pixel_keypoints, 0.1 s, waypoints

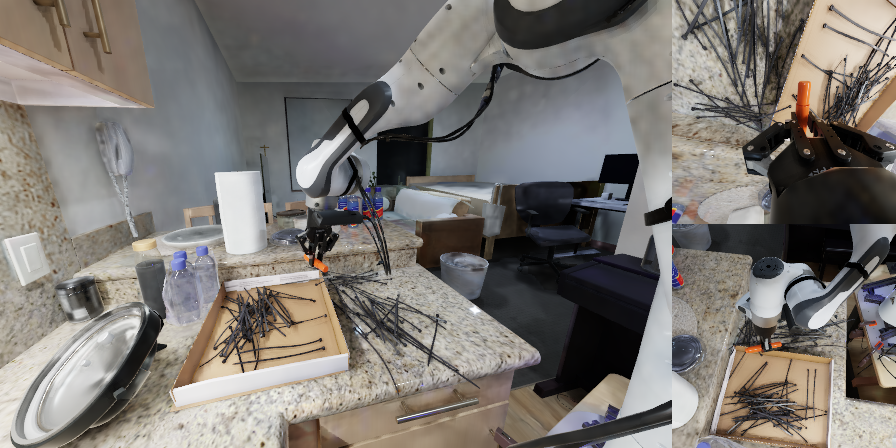R -61 111 696, -13 95 29, -83 6 -55, 22. Camera 416, -3 -97 -25

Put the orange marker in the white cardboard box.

R470525446468582437463584448
